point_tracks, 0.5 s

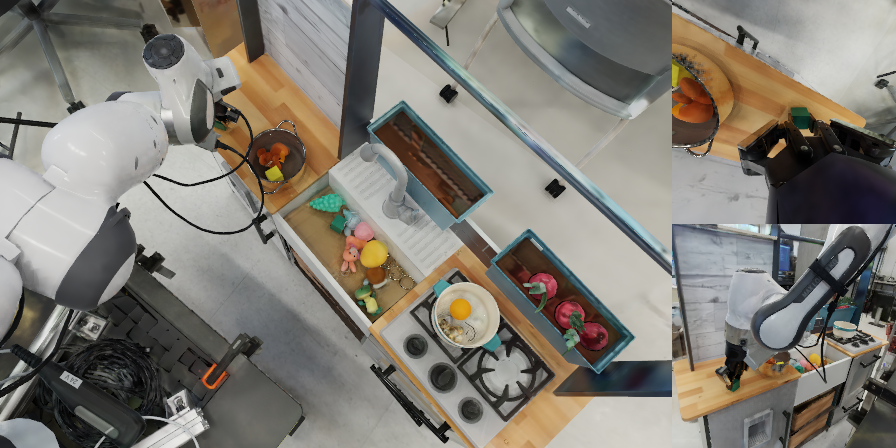R -266 -239 1161, 6 13 99, -93 -35 11, 29. Camera 1064, 0 -29 -96
0: (203.5, 100.5, 1.042)
1: (230.0, 123.5, 1.159)
2: (210.8, 116.5, 1.164)

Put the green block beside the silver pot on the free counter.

0: (206.5, 99.9, 1.044)
1: (227.1, 120.3, 1.162)
2: (219.2, 117.4, 1.164)
